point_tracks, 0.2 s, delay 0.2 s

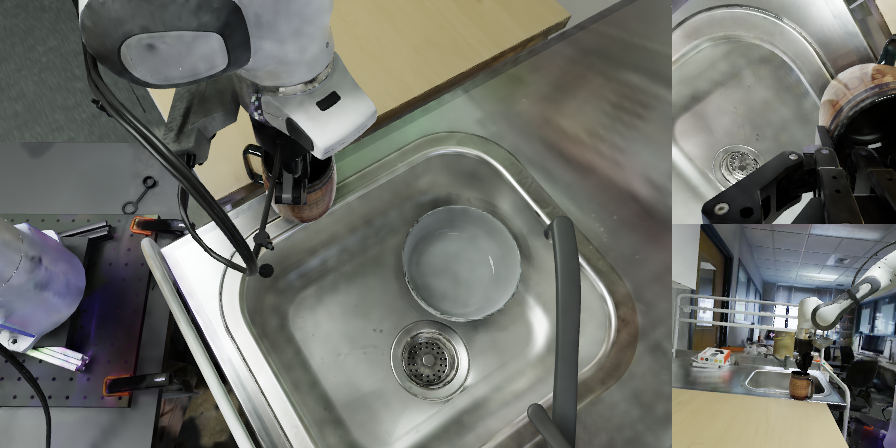R -45 -38 609, 0 49 87, 5 -87 49, 9. Camera 627, 0 -40 -92
0: (289.8, 125.3, 0.505)
1: (296.9, 202.0, 0.602)
2: (299.0, 181.8, 0.616)

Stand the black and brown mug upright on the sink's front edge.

0: (290.3, 123.2, 0.504)
1: (294.9, 218.5, 0.590)
2: (300.1, 161.8, 0.629)
